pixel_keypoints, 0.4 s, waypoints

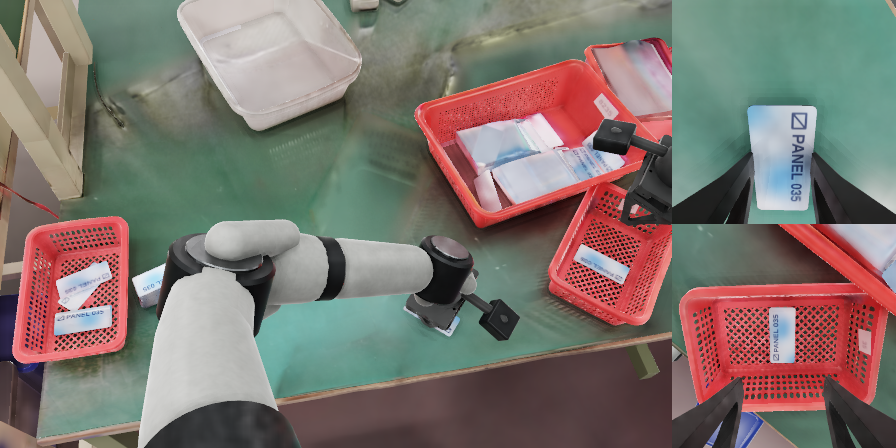R 421 -26 823, -12 44 89, 55 -72 43, 51. L 151 136 900, 0 52 85, -56 71 -43, 34. Camera 850, 0 -52 -85

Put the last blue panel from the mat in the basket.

R851404500788500499805444501 L610568471594630482600615466
